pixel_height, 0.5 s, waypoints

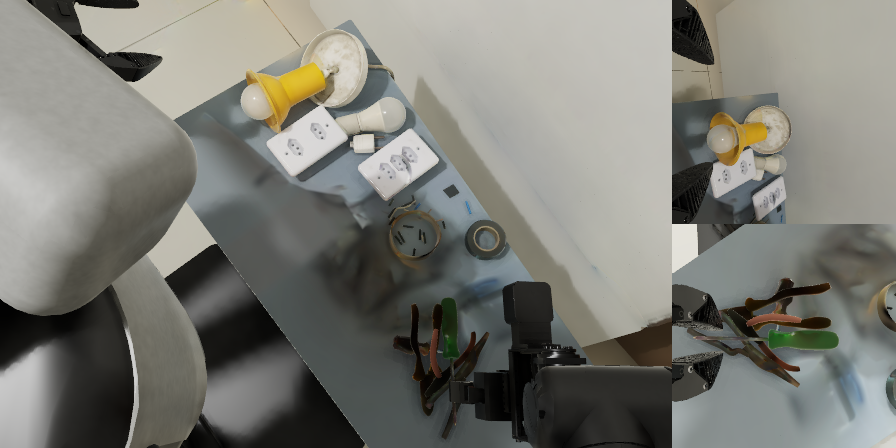R 186 892 36, -16 98 8, 99 16 1, 20. L -250 727 506, 73 59 33, 42 0 -91, 92. Camera 971, 0 95 30, 100 0 0

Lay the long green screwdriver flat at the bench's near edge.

R454399027500500501501
